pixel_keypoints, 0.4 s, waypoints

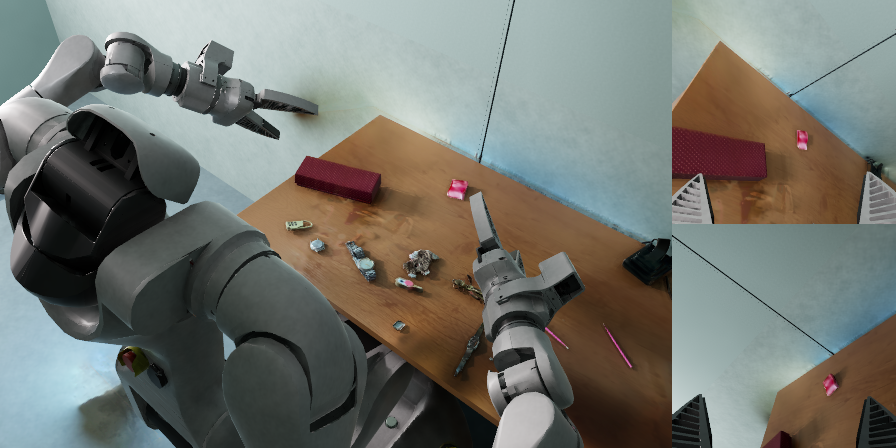R 257 6 1044, 7 -56 83, 57 71 43, 119. L -82 -198 1256, 79 20 58, 62 -25 -75, 119. Camera 983, 0 -70 -72

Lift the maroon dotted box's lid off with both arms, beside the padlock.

R678547548615468548675516545 L420304529484355522449354527
